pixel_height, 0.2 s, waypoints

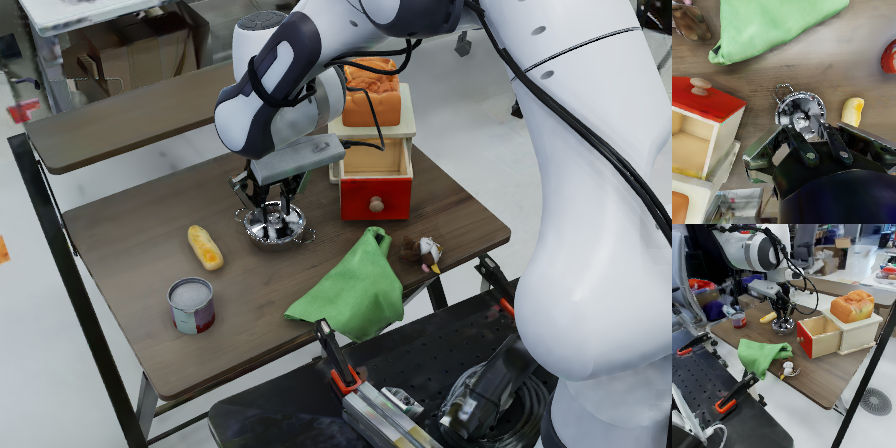R -103 902 1014, 0 100 1, -88 1 -48, 36. Camera 954, 0 68 74, 100 0 0

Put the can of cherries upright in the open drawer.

R271201084499500500540
